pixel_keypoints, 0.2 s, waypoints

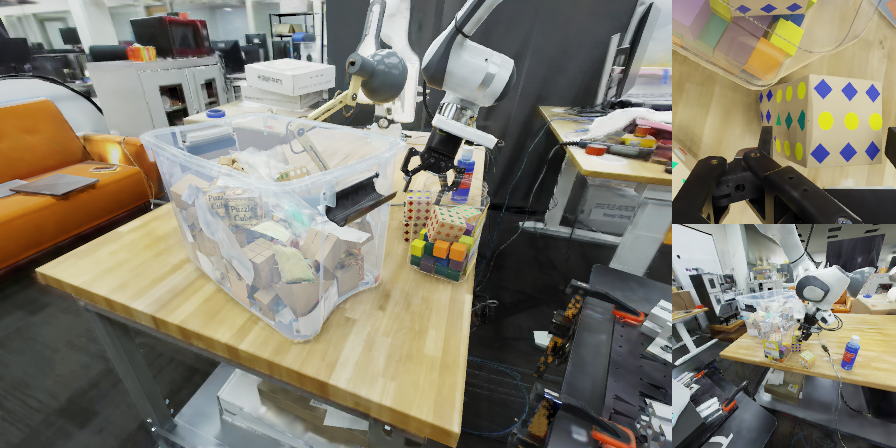R 204 -63 787, -36 92 15, -93 -36 -3, 79. Camera 433, -2 -87 -49

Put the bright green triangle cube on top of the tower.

R612369490613452494572430490
